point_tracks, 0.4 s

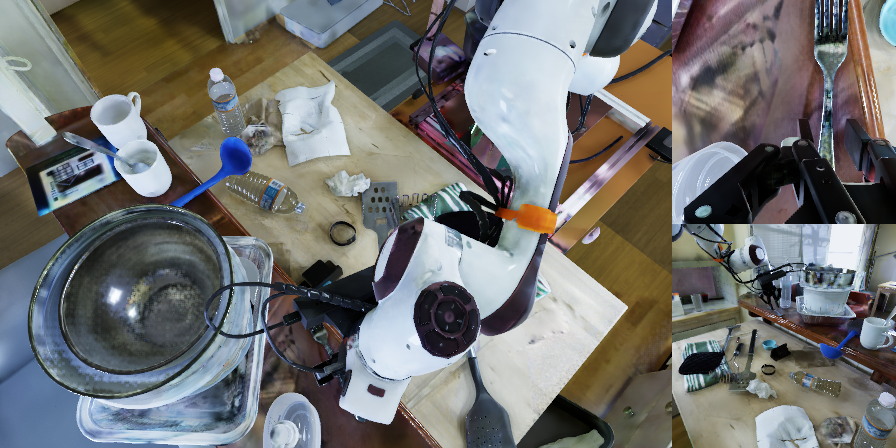R 4 227 701, -30 41 86, 85 -29 43, 31. Camera 917, 0 -45 -89
0: (364.6, 352.4, 0.597)
1: (325.0, 370.4, 0.690)
2: (351.6, 356.8, 0.712)

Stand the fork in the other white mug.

0: (359.5, 357.4, 0.605)
1: (323.7, 375.0, 0.699)
2: (349.9, 360.9, 0.720)
